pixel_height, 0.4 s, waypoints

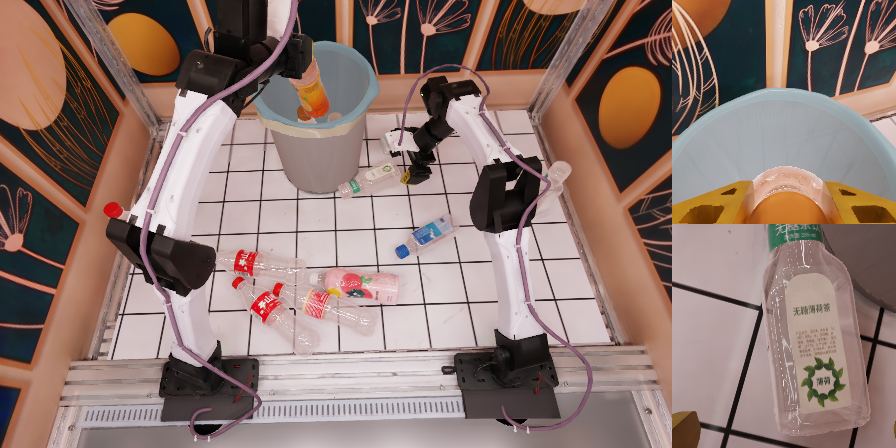R 139 762 590, -51 86 -4, -29 -13 95, 82. L -85 439 613, 32 42 85, 94 -6 -33, 29. Camera 855, -2 87 49, 100 2 0

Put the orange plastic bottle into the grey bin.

R398162096510490499499 L293048409497495501490
